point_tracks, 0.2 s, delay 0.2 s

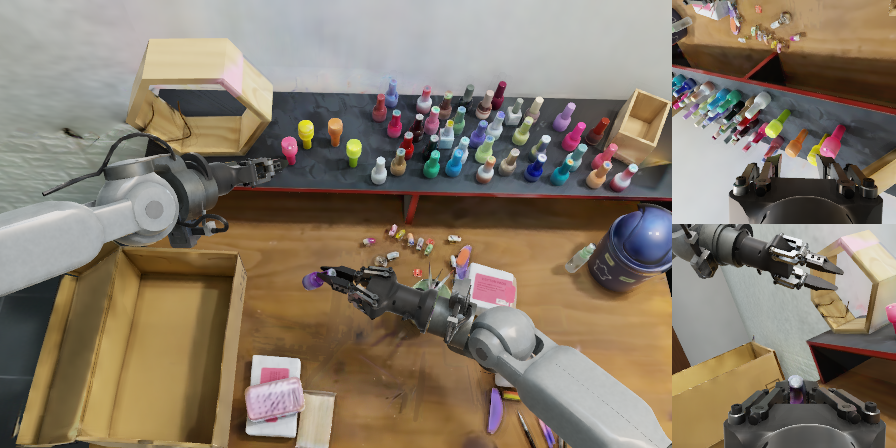R -20 83 928, -92 -30 25, 39 -63 67, 16. L -103 -99 914, 53 -25 81, -83 4 55, 42. Camera 1076, 0 -44 -90
0: (391.4, 296.4, 0.898)
1: (320.1, 280.3, 0.916)
2: (328.7, 265.7, 0.940)
10: (224.2, 177.5, 0.817)
11: (260.1, 166.4, 0.931)
12: (288.7, 162.7, 0.897)

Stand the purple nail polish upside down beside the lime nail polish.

0: (397.5, 284.1, 0.884)
1: (329.9, 252.4, 0.883)
2: (334.1, 245.3, 0.898)
10: (215.6, 183.2, 0.787)
11: (263.4, 171.2, 0.895)
12: (288.3, 162.3, 0.852)
